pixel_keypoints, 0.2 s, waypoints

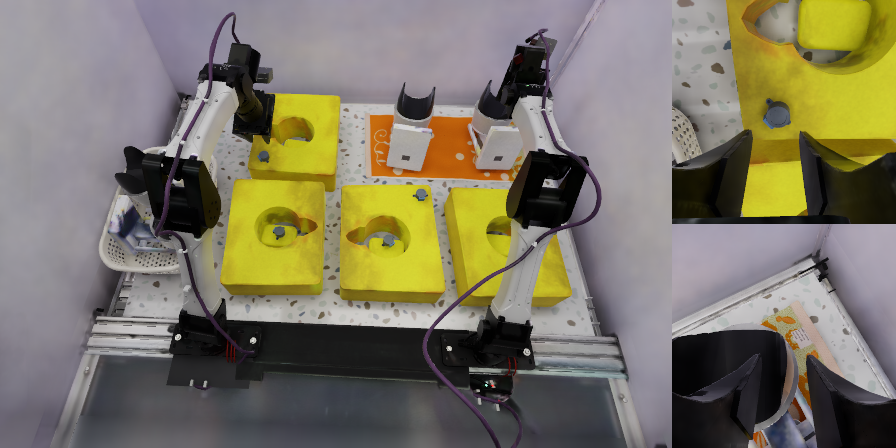R 481 -339 1006, 48 -41 78, 86 41 -31, 38. L -193 -218 954, 6 6 100, 99 9 -6, 39. Camera 893, -1 -47 -88

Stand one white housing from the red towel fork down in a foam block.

R676321500671304499690314502 L410347500434372500413369500
